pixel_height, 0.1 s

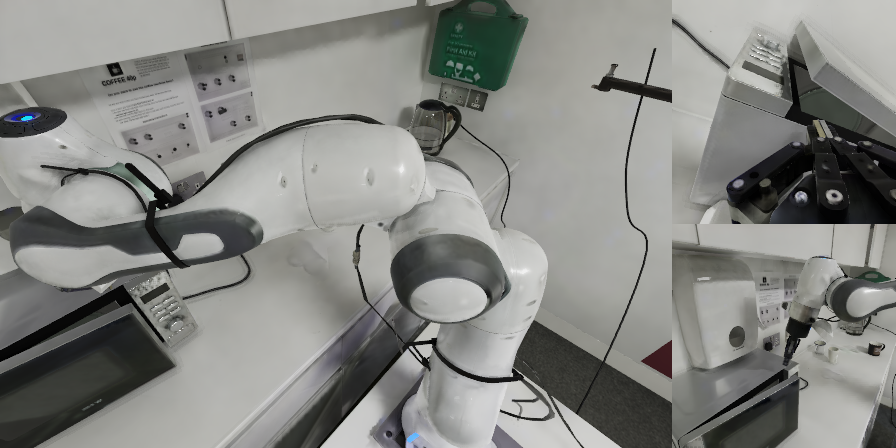R -431 466 350, -29 96 7, -32 -3 -95, 0. Camera 770, 0 67 74, 100 1 0

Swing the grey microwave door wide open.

R099293290501503495501
